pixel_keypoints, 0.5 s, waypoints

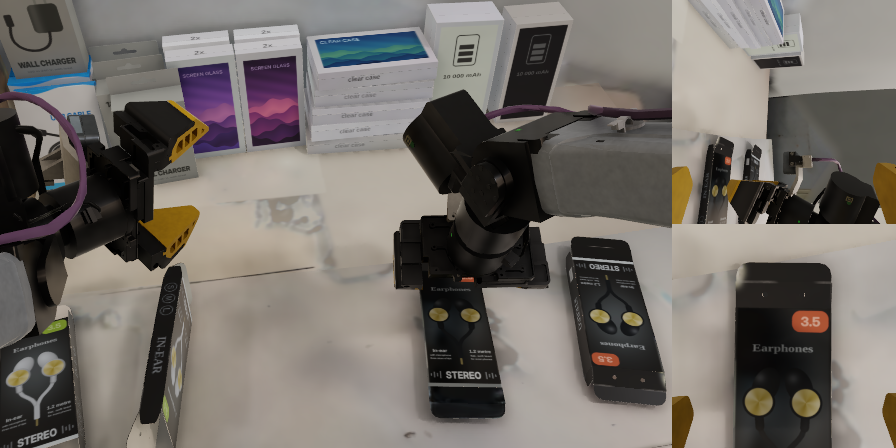R 134 53 697, 2 38 93, 100 -1 -1, 93. L -136 -48 611, 66 -38 65, 21 -74 -64, 93. Camera 620, 0 -70 -71

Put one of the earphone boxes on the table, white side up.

R644516505573574508679574503 L270542502398391433412534450
